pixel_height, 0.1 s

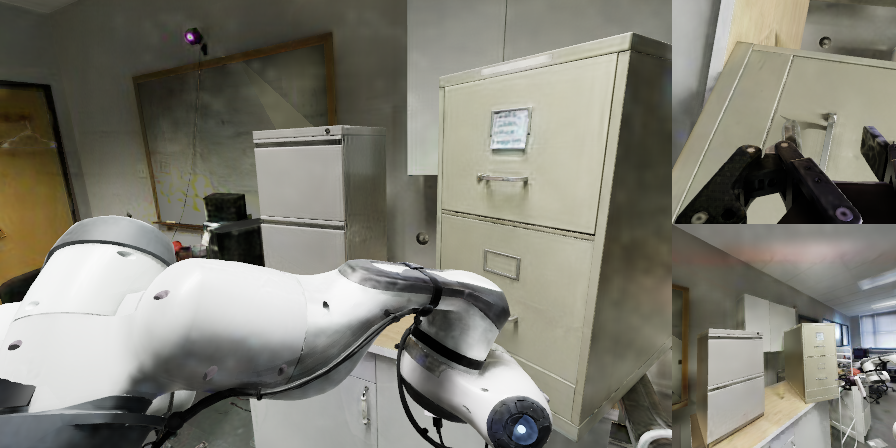R 251 404 628, 20 28 94, -3 -96 29, 53. Camera 627, -1 23 97, 100 5 0

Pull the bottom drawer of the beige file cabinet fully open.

R488334230515508506501
